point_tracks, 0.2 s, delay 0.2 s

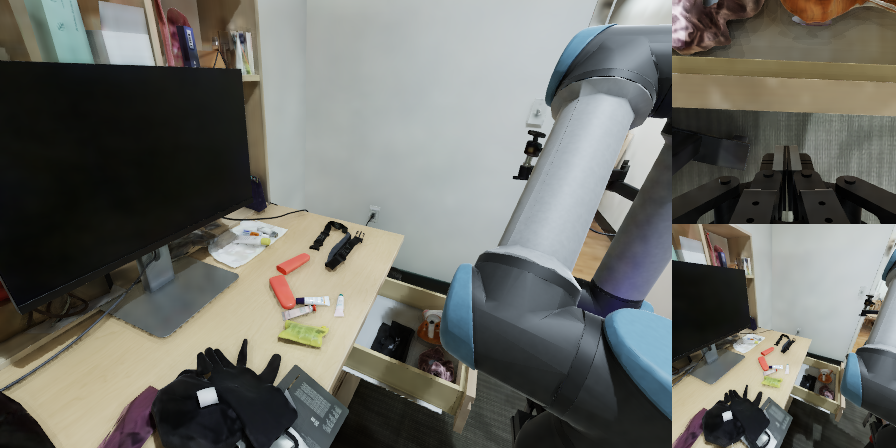R 430 299 840, -15 86 48, 39 -40 83, 1. Camera 533, 6 -89 -46
0: (513.7, 301.7, 0.782)
1: (494.8, 337.2, 0.831)
2: (494.5, 331.8, 0.848)

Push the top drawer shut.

0: (513.2, 302.4, 0.784)
1: (494.3, 337.6, 0.834)
2: (494.1, 332.4, 0.850)
